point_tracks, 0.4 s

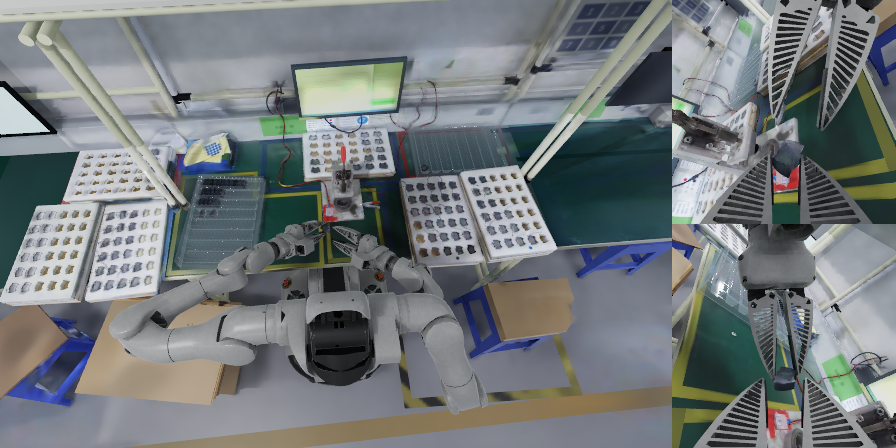R 1 39 1246, -73 -37 57, 16 -91 -39, 40. L -52 16 1277, 61 -28 74, 7 95 30, 30. Camera 1290, -1 -46 -89
0: (361.9, 248.3, 1.178)
1: (334.9, 242.0, 1.257)
2: (337.6, 227.1, 1.234)
10: (299.7, 238.2, 1.187)
11: (322.4, 234.6, 1.284)
12: (321.4, 221.9, 1.269)

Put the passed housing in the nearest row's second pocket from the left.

0: (359.9, 247.0, 1.184)
1: (333.2, 240.9, 1.265)
2: (335.9, 225.7, 1.240)
10: (299.8, 238.3, 1.187)
11: (322.3, 233.3, 1.282)
12: (321.5, 223.3, 1.270)
